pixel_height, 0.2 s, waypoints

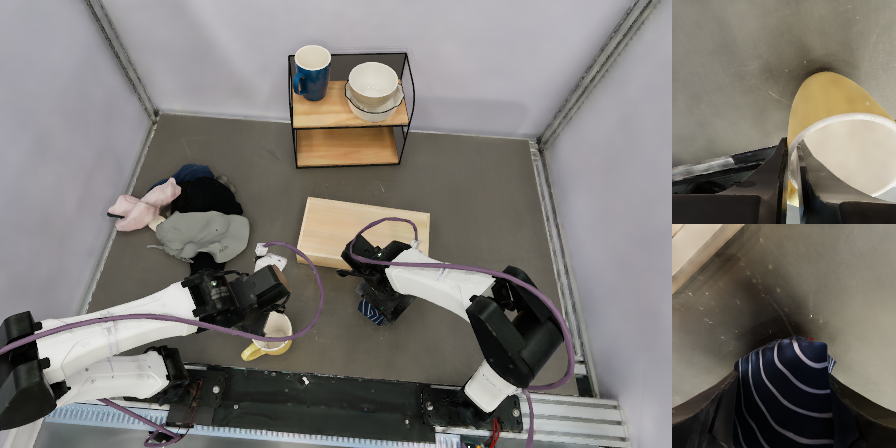R 120 894 279, 22 96 17, 69 -3 -72, 57. L -146 827 215, 11 95 29, 94 -1 -34, 7. Camera 921, 2 88 48, 100 -2 0

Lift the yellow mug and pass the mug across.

R380304030501500501459 L257324094500500500493
